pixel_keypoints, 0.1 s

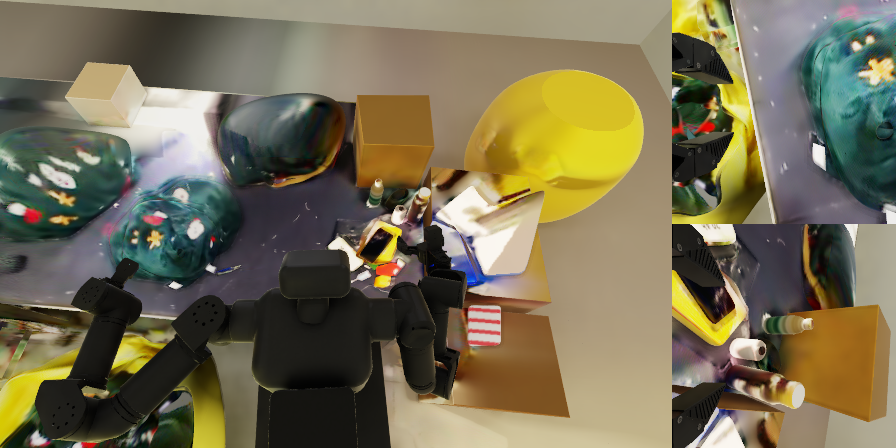R 284 32 1246, -23 -42 88, 96 -25 13, 108. L -712 266 1112, -38 32 86, 85 49 19, 60. Camera 1308, 2 -46 -89

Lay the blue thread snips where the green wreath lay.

L292599511308615508290599515
